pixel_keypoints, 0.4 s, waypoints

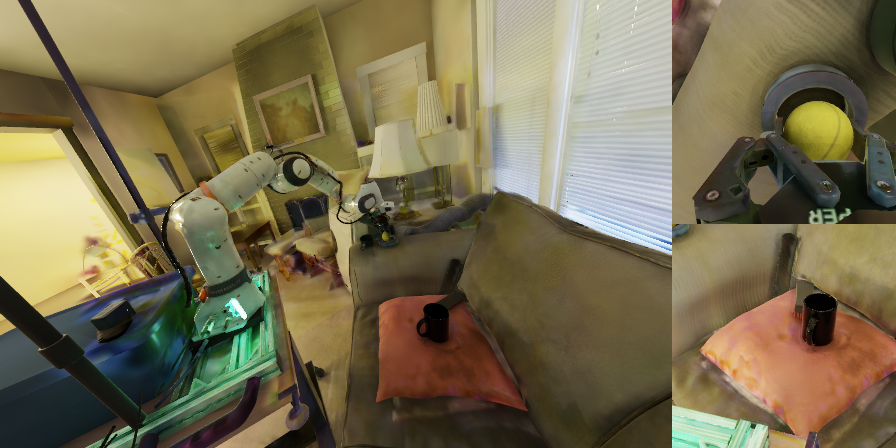R 295 76 1121, 40 83 38, -43 -20 88, 65. Camera 797, -25 -91 -34

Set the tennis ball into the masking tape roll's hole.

R546493499558524492546517507
